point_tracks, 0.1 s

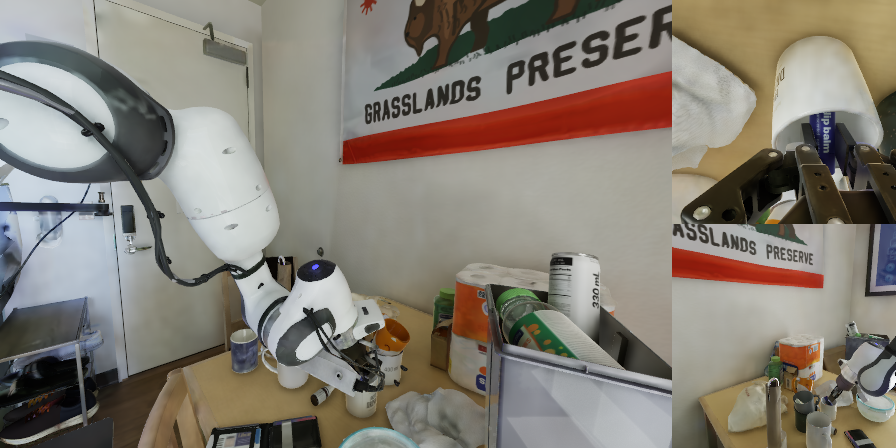R 62 361 645, 28 83 49, -80 -9 60, 18. Camera 517, 1 -99 -12
0: (349.1, 344.8, 0.586)
1: (369.0, 378.8, 0.634)
2: (355.2, 372.0, 0.657)

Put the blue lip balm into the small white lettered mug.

0: (348.9, 349.0, 0.592)
1: (365.5, 379.6, 0.647)
2: (358.3, 376.0, 0.659)
